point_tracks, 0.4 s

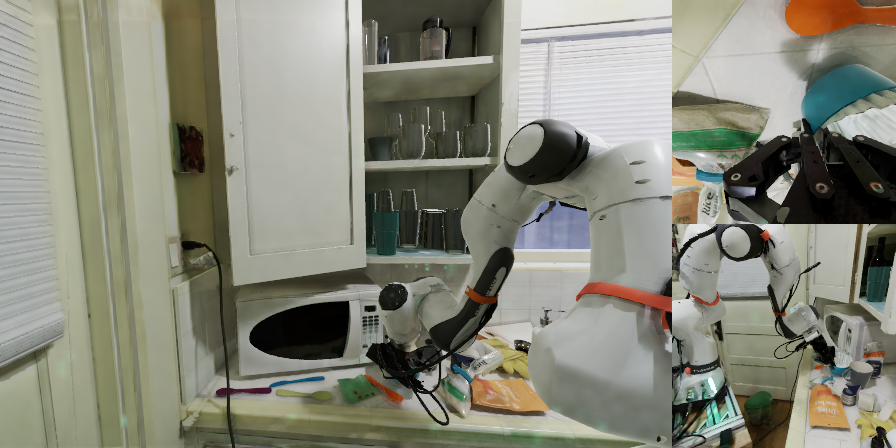R 234 416 903, 32 74 60, -66 -28 70, 11. Camera 563, -2 -100 -9
0: (409.2, 346.2, 0.831)
1: (420.9, 370.1, 0.892)
2: (412.0, 363.7, 0.914)

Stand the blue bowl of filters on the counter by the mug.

0: (408.8, 352.4, 0.825)
1: (418.1, 374.6, 0.891)
2: (412.3, 370.4, 0.905)
